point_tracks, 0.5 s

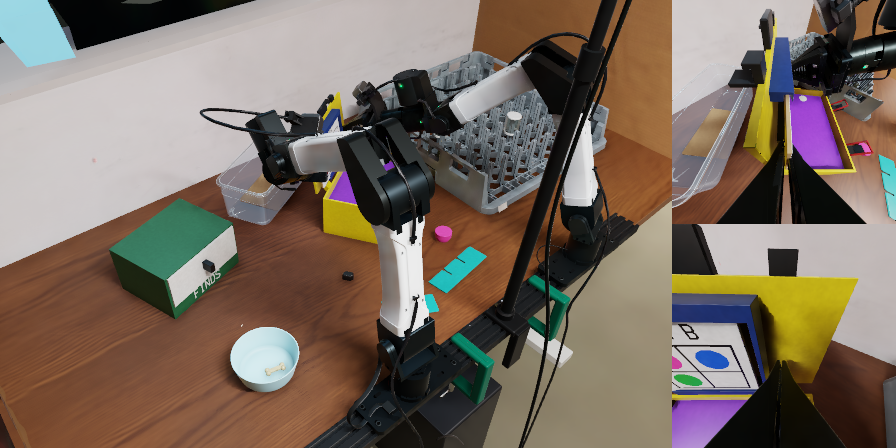R 25 -215 1326, -88 8 46, 31 -63 71, 0. L -36 -130 1201, 35 -17 92, 94 9 -34, 3. Camera 881, 0 -75 -66
0: (395.8, 121.9, 1.270)
1: (345.7, 132.6, 1.319)
2: (348.3, 128.0, 1.333)
10: (294.6, 165.7, 1.090)
11: (323.8, 161.7, 1.197)
12: (313.8, 161.1, 1.205)

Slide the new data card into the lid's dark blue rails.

0: (395.3, 122.2, 1.271)
1: (345.3, 132.8, 1.320)
2: (347.9, 128.3, 1.334)
10: (295.7, 161.7, 1.096)
11: (323.8, 158.1, 1.203)
12: (314.9, 157.7, 1.210)
